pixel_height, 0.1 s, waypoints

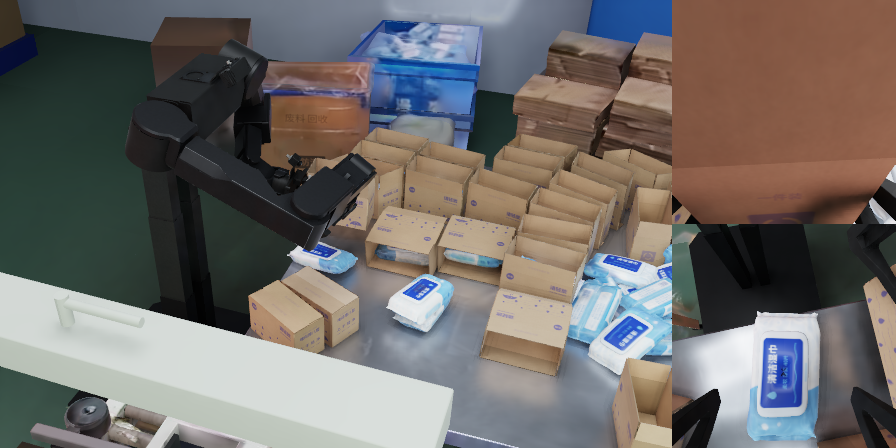R -34 1132 1641, -39 89 24, 51 -1 86, 99. L -43 1151 1816, 94 18 -30, -30 1 -95, 88. Camera 1253, 0 56 83, 100 0 0

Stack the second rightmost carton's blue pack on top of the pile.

R323228118500500500501 L320197102501500499495
